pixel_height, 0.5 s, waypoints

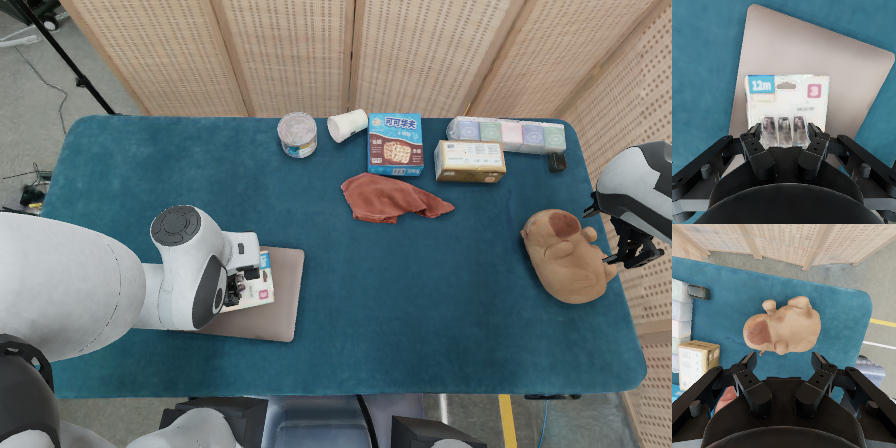R 506 642 234, 1 100 0, 16 0 -99, 85. L -222 802 189, 0 100 0, 19 0 -98, 71. Camera 832, 1 93 37, 100 -1 0

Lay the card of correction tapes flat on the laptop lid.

R615235183500500500501 L235279031499500500514
